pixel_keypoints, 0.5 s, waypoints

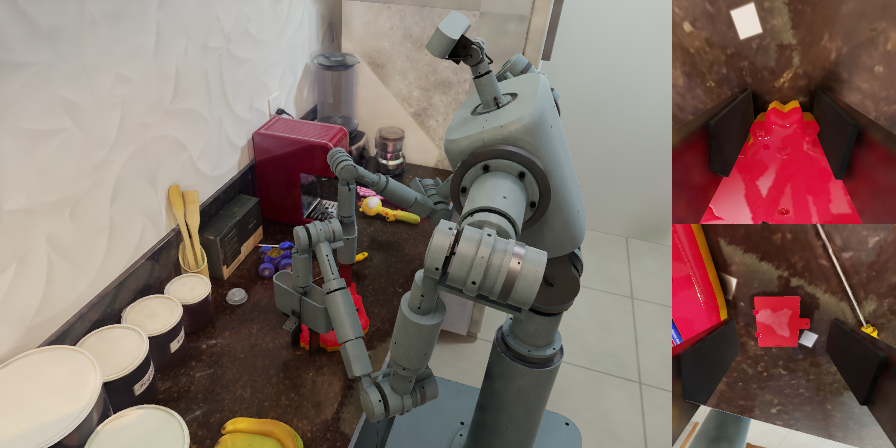R 24 131 1397, -1 83 56, -3 -56 83, 73. L -72 283 1240, 0 83 56, -78 -35 52, 47. Camera 948, 0 -83 -56

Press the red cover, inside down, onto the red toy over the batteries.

R510538515510606517508576511 L469621501467673492474680510
